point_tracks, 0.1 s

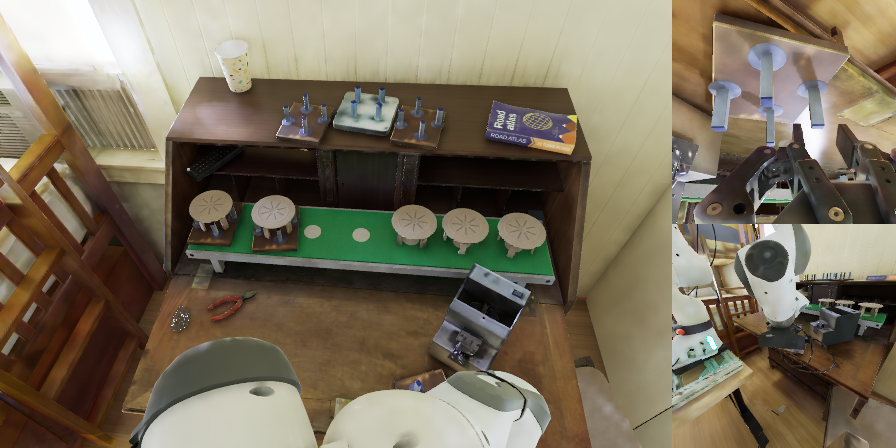R 157 369 839, -33 2 94, -86 40 -31, 35. Camera 947, -4 -63 -77
0: (456.0, 447.2, 0.726)
1: (430.5, 410.7, 0.847)
2: (407.1, 426.4, 0.830)

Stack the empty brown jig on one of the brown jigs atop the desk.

0: (448.2, 443.7, 0.743)
1: (426.1, 408.8, 0.866)
2: (402.6, 424.3, 0.850)
